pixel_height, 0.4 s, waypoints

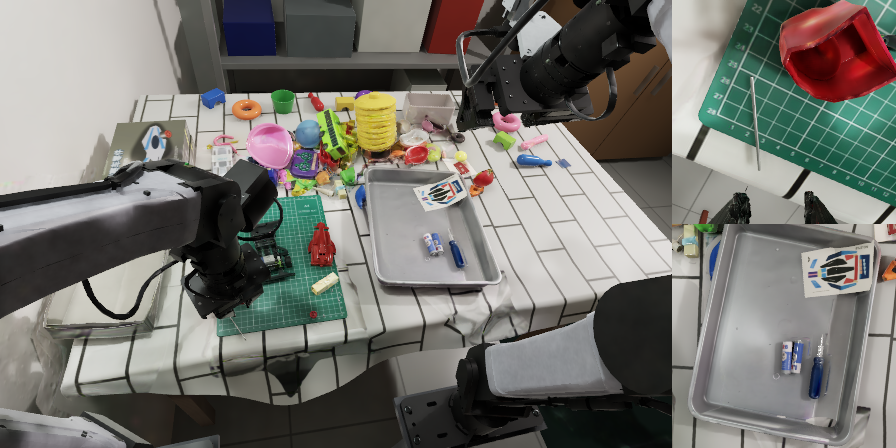R 229 256 402, -8 88 48, 98 -1 19, 94. L -113 504 248, 2 100 3, 79 -4 61, 23. Camera 578, 6 77 64, 100 -7 0

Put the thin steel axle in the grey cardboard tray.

R496120322 L233312069497498502499
